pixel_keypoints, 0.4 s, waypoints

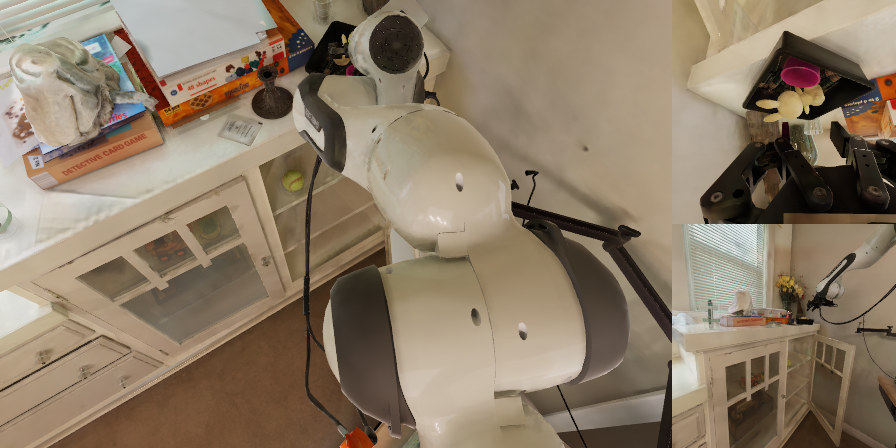R 50 -345 861, -7 -36 93, -100 9 -4, 50. Camera 1138, 0 -44 -90

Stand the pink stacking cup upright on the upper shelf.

R519255561528268559502263559
